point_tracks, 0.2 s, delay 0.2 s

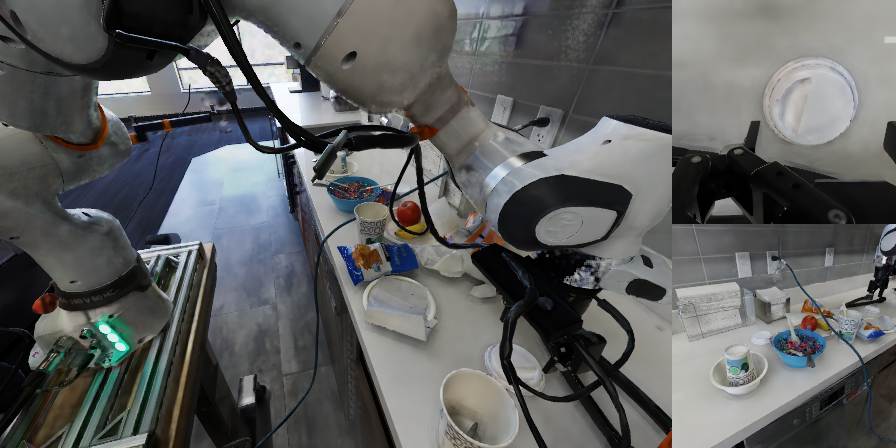R 303 192 460, 3 83 56, -22 -54 81, 88. Camera 496, -3 -83 -55
0: (555.4, 291.7, 0.394)
1: (553.8, 377.3, 0.416)
2: (502.5, 317.2, 0.504)

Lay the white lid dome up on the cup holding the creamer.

0: (549.5, 300.6, 0.404)
1: (548.6, 383.9, 0.426)
2: (499.0, 323.9, 0.515)
